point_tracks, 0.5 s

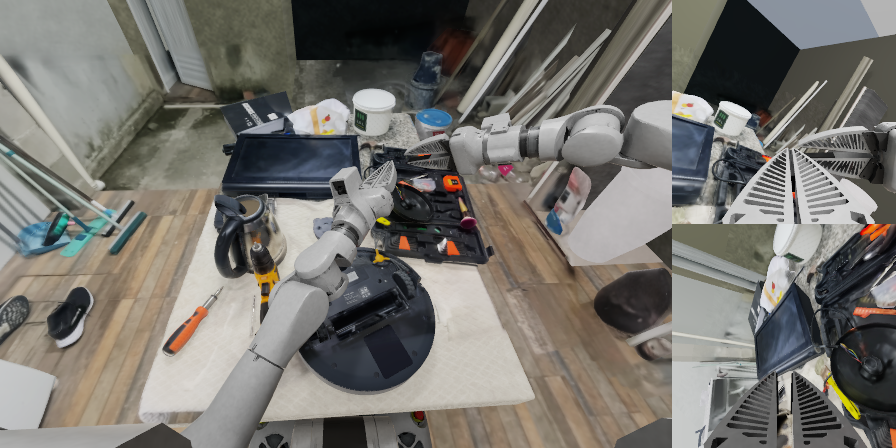R 193 -172 688, -69 -8 72, 50 68 54, 18. L 131 -139 661, 47 -66 59, 78 -1 -63, 1. Base. Head 0 49. Camera 650, 1 -66 -75
0: (460.5, 150.6, 0.601)
1: (409.7, 150.1, 0.677)
2: (414.7, 162.1, 0.698)
10: (370.5, 196.5, 0.590)
11: (393.8, 166.5, 0.654)
12: (386.0, 167.7, 0.668)
base: (0.000, 0.000, 0.000)
head: (0.000, 0.863)

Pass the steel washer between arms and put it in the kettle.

0: (463.5, 151.5, 0.607)
1: (421.9, 140.7, 0.696)
2: (428.8, 150.9, 0.718)
10: (347.5, 173.9, 0.566)
11: (379.0, 156.8, 0.640)
12: (371.5, 156.7, 0.652)
head: (0.000, 0.862)
